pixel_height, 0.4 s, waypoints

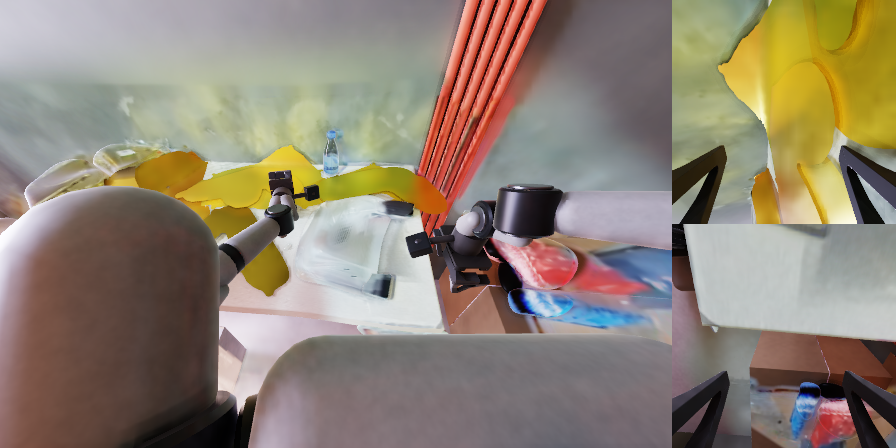R 242 451 282, 0 100 -1, 0 1 100, 89. L -177 487 627, -15 35 93, 6 94 -35, 88. Base. Camera 537, -1 73 68, 100 1 0

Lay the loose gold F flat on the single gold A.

L284184049500500500502
